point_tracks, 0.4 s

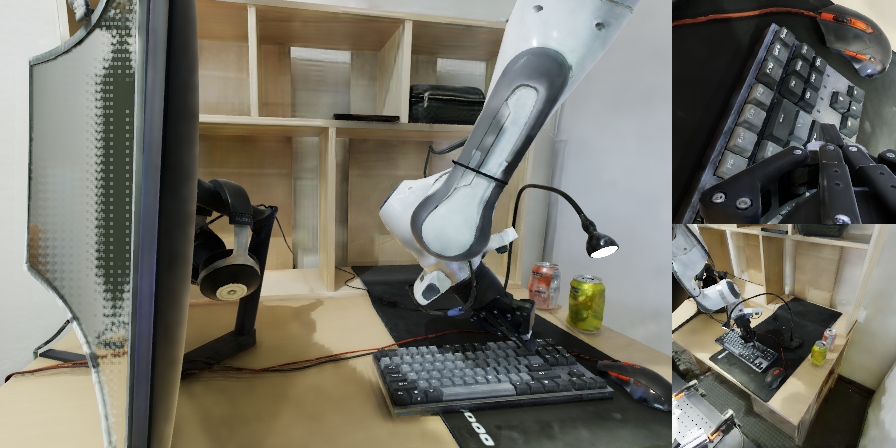R 330 204 554, 69 73 1, 37 -34 -86, 0. Camera 351, 1 -99 -15
0: (481.2, 292.0, 0.553)
1: (523.9, 343.1, 0.563)
2: (534.3, 342.7, 0.545)

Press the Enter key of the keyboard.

0: (463.1, 270.3, 0.532)
1: (495.9, 326.3, 0.561)
2: (533.7, 321.5, 0.499)
